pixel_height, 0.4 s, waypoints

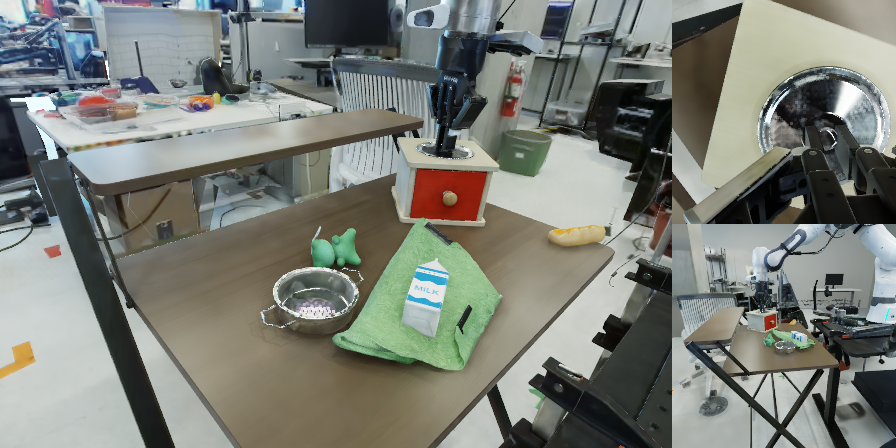R 199 183 687, 0 100 0, 33 0 -95, 17. Camera 312, 2 46 89, 100 -5 0

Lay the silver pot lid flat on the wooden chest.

R446140130500500500483
